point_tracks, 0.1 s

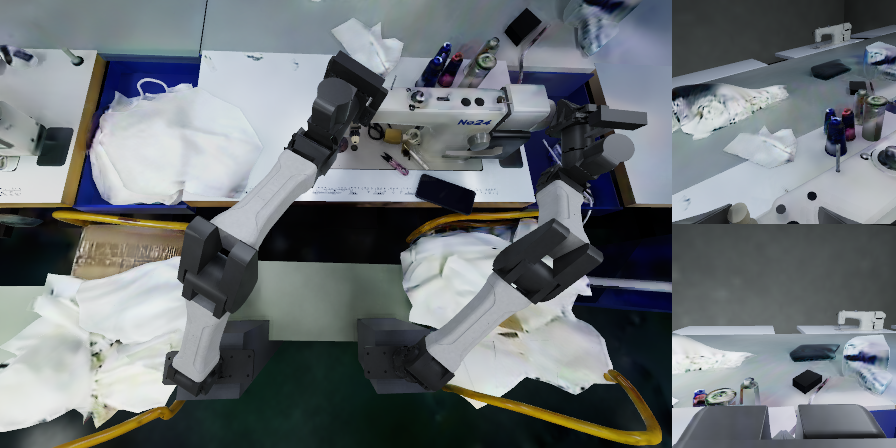R 556 -296 668, 9 -99 12, 100 9 1, 0. L 46 -308 619, 42 -83 37, 87 49 12, 74. Camera 756, 5 -25 -97
0: (561.0, 150.9, 0.653)
1: (556.4, 104.3, 0.668)
2: (564.3, 105.1, 0.668)
10: (334.1, 126.2, 0.574)
11: (373.4, 101.0, 0.624)
12: (338.3, 78.7, 0.613)

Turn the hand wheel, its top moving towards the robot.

0: (554.5, 151.9, 0.667)
1: (548.8, 106.7, 0.684)
2: (556.3, 107.5, 0.685)
10: (345.9, 131.8, 0.582)
11: (386.5, 110.0, 0.632)
12: (353.5, 86.3, 0.624)
